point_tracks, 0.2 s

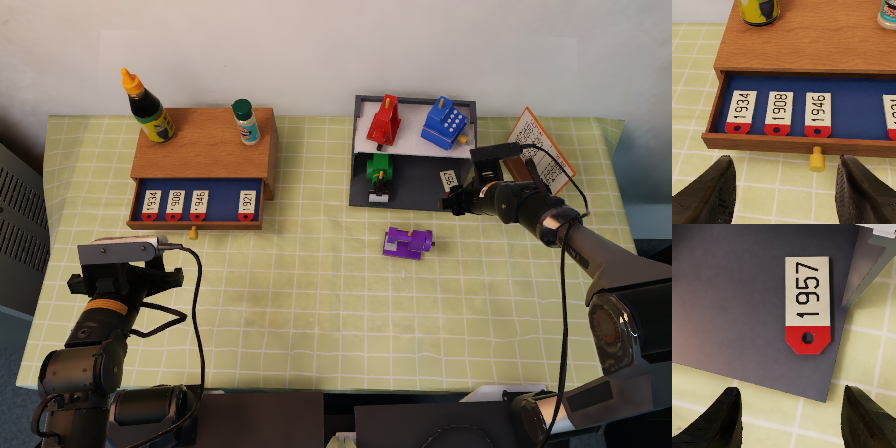R 248 -53 868, -10 -7 99, 98 -16 9, 42. L -287 38 659, -9 -54 84, 100 -5 8, 41. Camera 861, -1 -40 -91
0: (491.5, 197.3, 0.749)
1: (448.4, 198.9, 0.865)
2: (479.1, 194.1, 0.871)
10: (114.6, 306.0, 0.559)
11: (162.3, 248.5, 0.662)
12: (119.5, 250.8, 0.657)

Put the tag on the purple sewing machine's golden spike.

0: (491.1, 191.5, 0.763)
1: (450.2, 193.9, 0.880)
2: (480.5, 189.0, 0.884)
10: (114.5, 306.1, 0.559)
11: (162.6, 248.5, 0.661)
12: (119.1, 250.8, 0.657)
